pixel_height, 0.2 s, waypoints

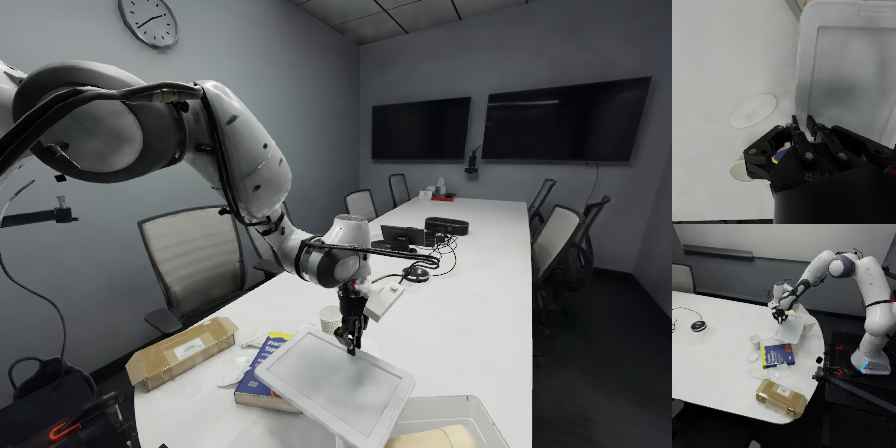R 37 497 578, 2 100 1, -59 2 -81, 24. Camera 662, -1 28 96, 100 2 0

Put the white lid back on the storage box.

R363350179499478503477
